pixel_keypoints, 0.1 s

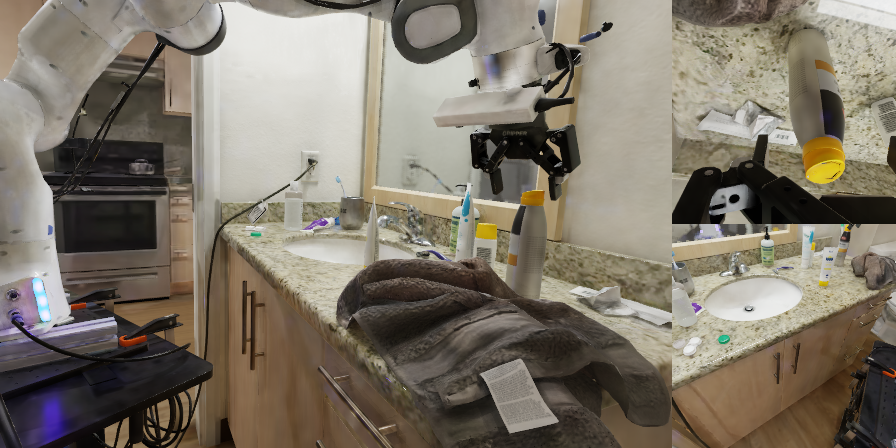R 285 -43 616, 29 87 39, -61 -15 78, 86. Camera 224, 4 -99 -15

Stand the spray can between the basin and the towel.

R681373522723491524659479516
